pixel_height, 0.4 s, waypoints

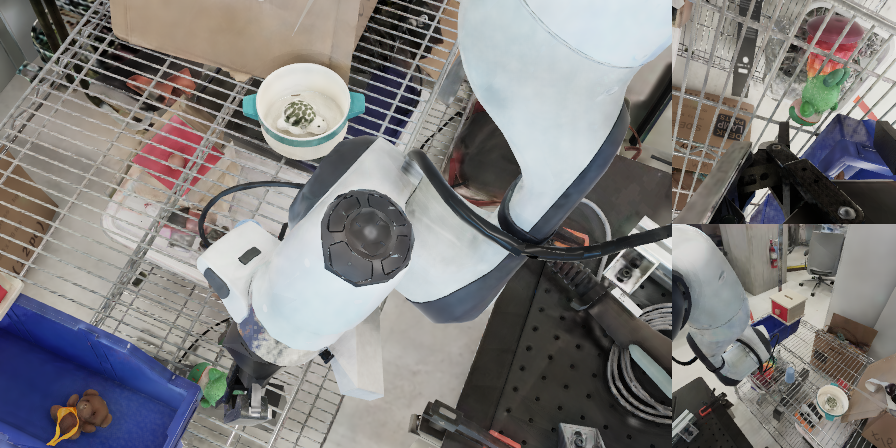R -116 770 218, -40 91 -2, 3 -1 -100, 66. Camera 848, 0 89 46, 100 0 0

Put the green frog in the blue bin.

R220387010501499500501
